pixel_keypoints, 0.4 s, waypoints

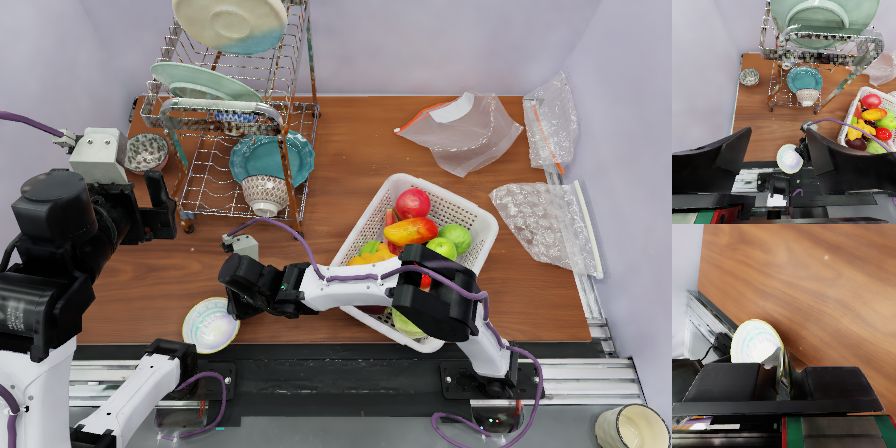R -214 170 939, -63 9 77, 74 -22 63, 7. L -288 -33 666, 0 -58 81, 100 1 1, 86. Camera 954, 1 -49 -87

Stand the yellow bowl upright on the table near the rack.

R424625493389618494398613490
